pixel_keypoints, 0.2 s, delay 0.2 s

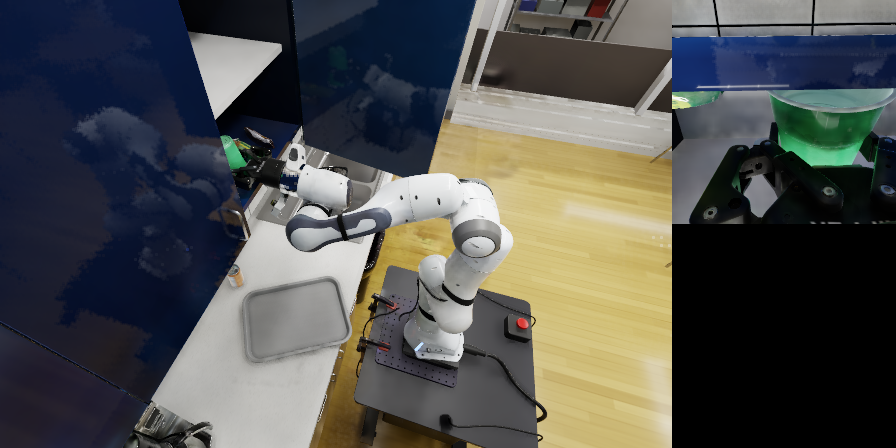R -291 -170 895, -95 -28 13, -30 73 -61, 74. Camera 1287, 0 -64 -76

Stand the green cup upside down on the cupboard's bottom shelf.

R431421502398388496382418501
